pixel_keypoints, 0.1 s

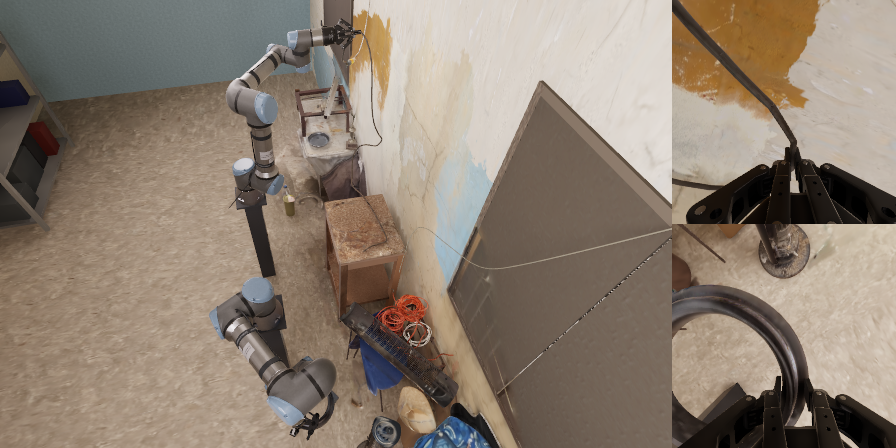R -160 903 1776, 4 59 80, -37 76 -54, 30. L 102 -881 1799, 98 -16 7, -11 -88 -46, 8. Camera 2312, 0 -63 -77

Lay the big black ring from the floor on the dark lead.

R453782476457787473456794482 L497219500522212502522218498
